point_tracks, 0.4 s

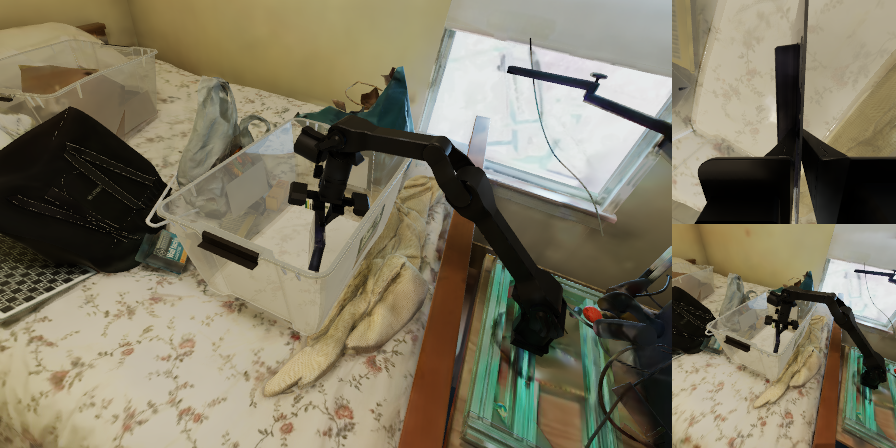R -32 -3 852, -23 75 63, 97 16 17, 1. Camera 703, 8 -76 -64
0: (334.2, 182.4, 0.777)
1: (318.7, 222.1, 0.850)
2: (327.3, 223.5, 0.854)

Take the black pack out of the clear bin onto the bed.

0: (342.8, 147.1, 0.722)
1: (310.8, 184.3, 0.791)
2: (318.4, 188.6, 0.796)
